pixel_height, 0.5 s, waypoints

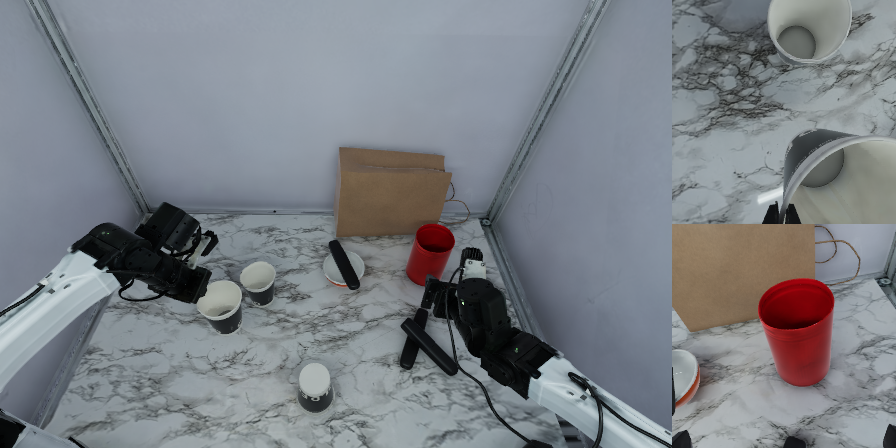R 261 631 424, 1 42 91, 99 12 -7, 94. L -262 629 394, 17 94 30, 94 -7 -33, 5. Camera 853, 2 73 68, 100 -2 0

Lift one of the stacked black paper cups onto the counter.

R450283222 L205330144506511496498
